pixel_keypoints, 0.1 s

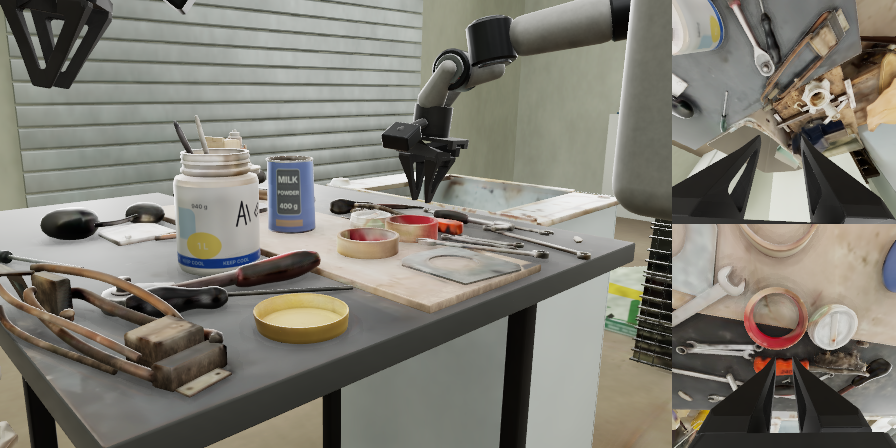R 133 -46 901, -10 97 23, -80 -21 55, 19. L -244 -130 503, -18 97 19, 15 21 -97, 48. Camera 221, 0 -98 -22

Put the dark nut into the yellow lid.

R625354544632468546606462548 L232100500205274495232278504
